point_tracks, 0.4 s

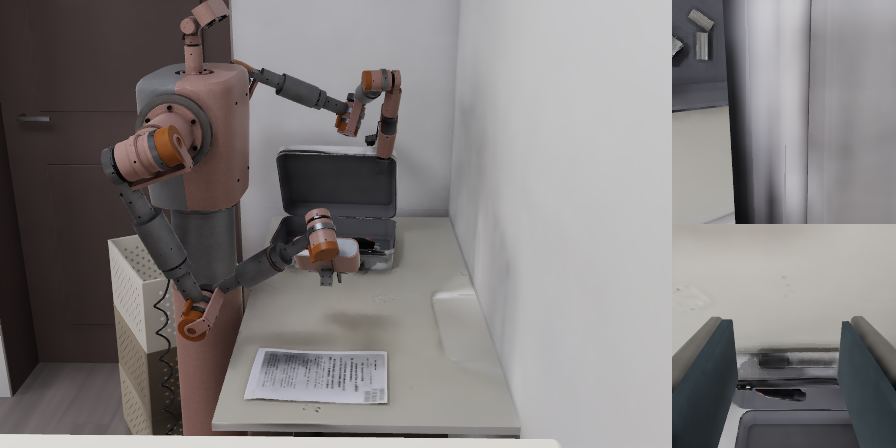R -10 124 1832, 9 47 88, -99 -4 13, 32. L 133 -182 2241, -8 68 73, 10 -72 68, 78. Camera 879, 0 -94 -34
0: (326.6, 254.4, 1.726)
1: (342.7, 277.0, 1.828)
2: (320.9, 275.9, 1.835)
10: (387.4, 129.3, 2.154)
11: (383.0, 150.0, 2.275)
12: (381.0, 172.6, 2.208)

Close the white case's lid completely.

0: (326.6, 254.4, 1.726)
1: (342.7, 277.0, 1.828)
2: (321.0, 275.9, 1.835)
10: (374.4, 153.8, 2.093)
11: (377.0, 171.7, 2.216)
12: (374.0, 197.0, 2.154)
